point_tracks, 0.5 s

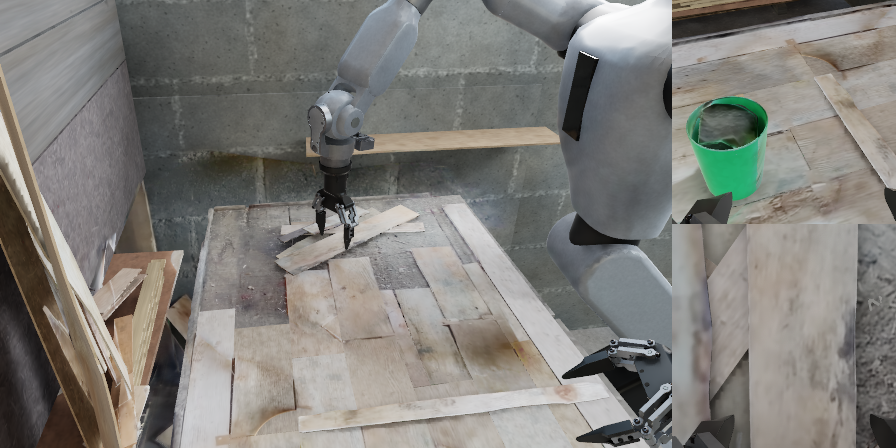R -4 36 1207, -2 88 48, 67 37 -65, 82. L 275 211 618, -80 42 43, 18 -51 84, 90. Camera 639, 1 -87 -49
0: (335.0, 191.8, 1.150)
1: (319.5, 231.2, 1.240)
2: (349.7, 248.6, 1.174)
10: (685.0, 374.9, 0.566)
11: (564.7, 370.8, 0.664)
12: (583.0, 446.4, 0.571)

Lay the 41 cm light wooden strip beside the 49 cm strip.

0: (335.6, 196.2, 1.155)
1: (320.2, 235.1, 1.246)
2: (350.3, 252.6, 1.180)
10: (684.9, 374.9, 0.567)
11: (564.7, 370.8, 0.664)
12: (582.9, 446.3, 0.572)
